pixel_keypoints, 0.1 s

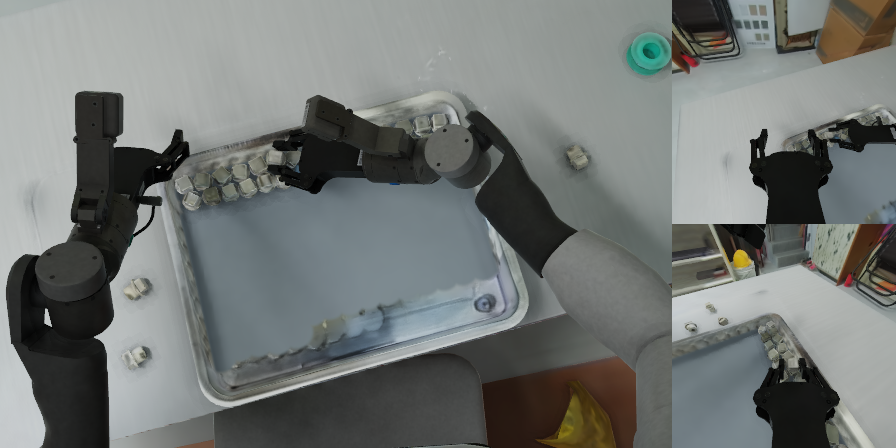R -75 -89 1119, -86 -5 51, 19 -96 22, 27. L -225 -104 980, 7 -64 76, 100 9 -1, 72. Camera 1134, 0 -22 -98

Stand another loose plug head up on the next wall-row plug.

R537380481458431485463356489
